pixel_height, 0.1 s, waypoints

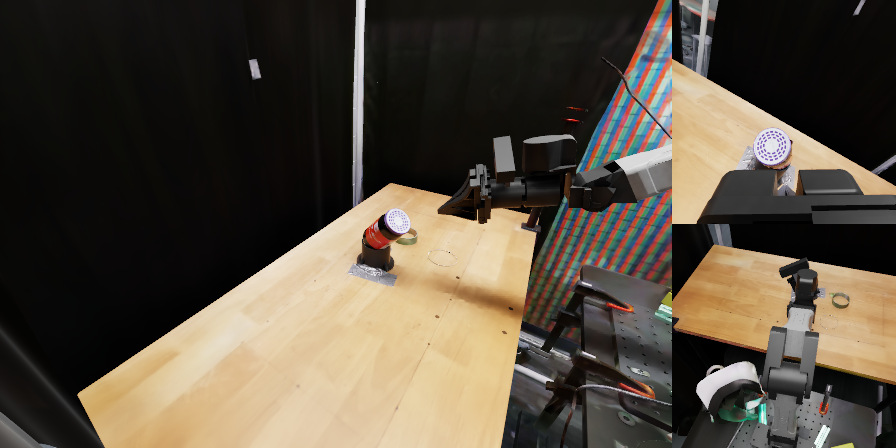R 236 276 539, -89 24 38, 27 -40 87, 0. Camera 474, 0 49 87, 100 1 0

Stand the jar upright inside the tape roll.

R445215191499498497500
